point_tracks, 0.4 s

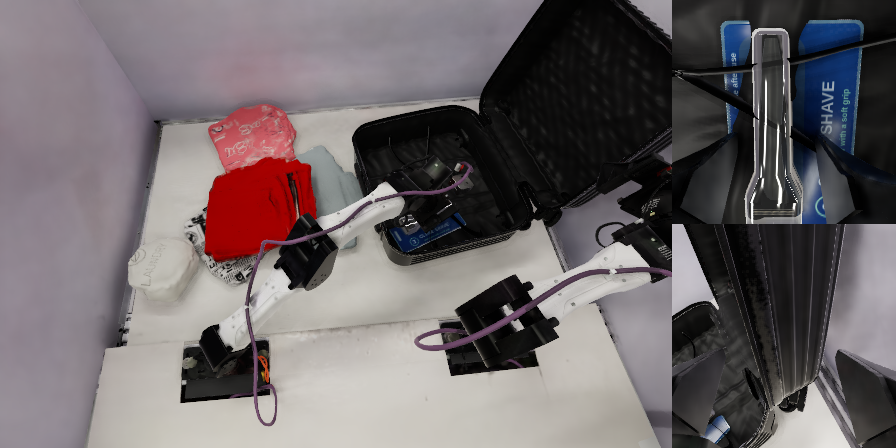R 559 -90 672, 28 -78 55, 91 40 10, 95. L 248 -23 960, 57 13 81, 42 80 -43, 64. Camera 884, -2 -46 -89
0: (643.2, 226.2, 0.606)
1: (605.7, 163.8, 0.666)
2: (655.4, 188.9, 0.678)
10: (409.9, 208.1, 0.862)
11: (436.0, 228.0, 0.942)
12: (419.5, 203.5, 0.978)

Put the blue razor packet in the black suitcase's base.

0: (643.4, 226.2, 0.606)
1: (605.8, 163.8, 0.666)
2: (655.6, 188.8, 0.678)
10: (403.4, 197.3, 0.800)
11: (433.6, 217.2, 0.880)
12: (412.7, 191.2, 0.917)
